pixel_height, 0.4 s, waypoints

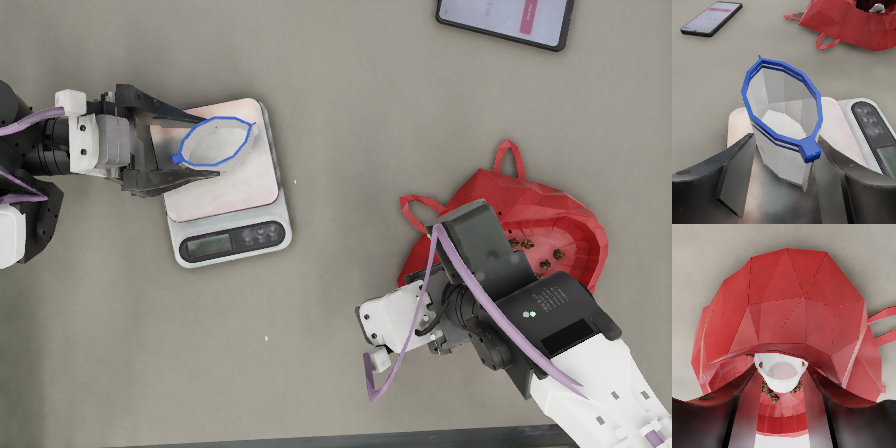R 216 670 -52, -2 100 0, -34 -1 94, 34. L -84 649 96, 100 3 4, 4 0 -100, 49. Camera 706, 9 100 2, 100 -9 0

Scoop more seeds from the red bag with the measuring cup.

R460293038493499517490 L206148057500500500495
